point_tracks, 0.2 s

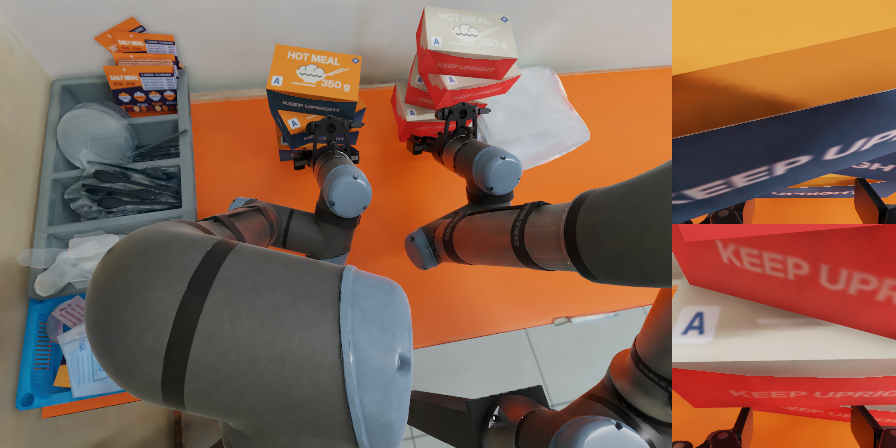R 223 -214 892, -18 -41 89, 98 -12 15, 69. L -36 -172 847, -18 -40 90, 98 -12 14, 70. Camera 770, 9 -38 -92
0: (448.4, 148.1, 0.785)
1: (408.8, 139.0, 0.886)
2: (442.9, 135.8, 0.899)
10: (329.0, 163.4, 0.739)
11: (339.2, 148.8, 0.853)
12: (301.6, 152.4, 0.840)

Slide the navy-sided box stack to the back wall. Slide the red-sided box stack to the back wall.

0: (444.4, 141.8, 0.796)
1: (405.6, 131.3, 0.894)
2: (439.8, 128.2, 0.907)
10: (326.8, 156.3, 0.752)
11: (337.2, 140.7, 0.864)
12: (299.7, 144.1, 0.851)
